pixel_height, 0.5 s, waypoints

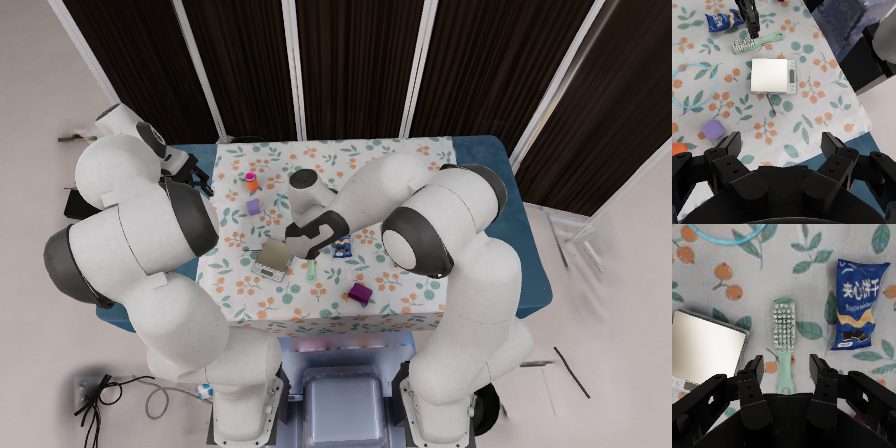R -77 1058 580, 0 100 0, 100 0 -1, 49. L -375 899 615, 40 91 -15, -37 0 -93, 85. Camera 1137, 0 85 53, 100 0 0

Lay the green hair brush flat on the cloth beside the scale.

R312253024500499500499
